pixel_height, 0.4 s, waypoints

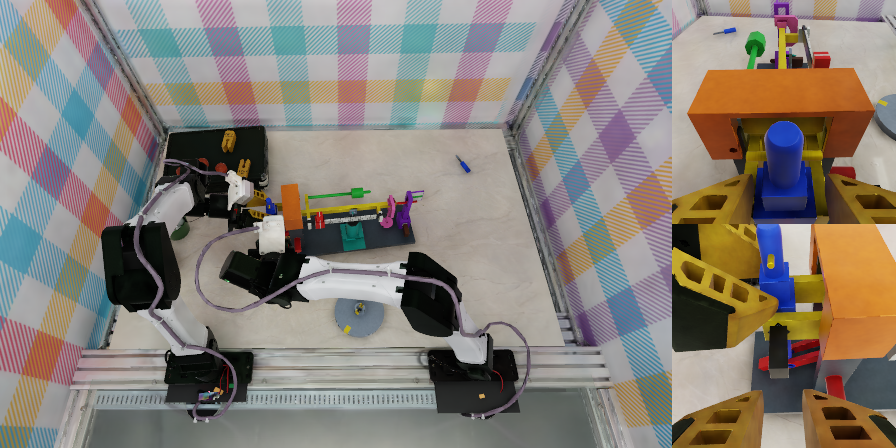R -152 793 412, -13 52 84, 99 4 13, 19. L -175 790 495, 93 34 12, 13 0 -99, 36. Camera 960, -1 87 50, 100 1 0

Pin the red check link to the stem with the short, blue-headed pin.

R274241166500500500501 L249207186500499499501
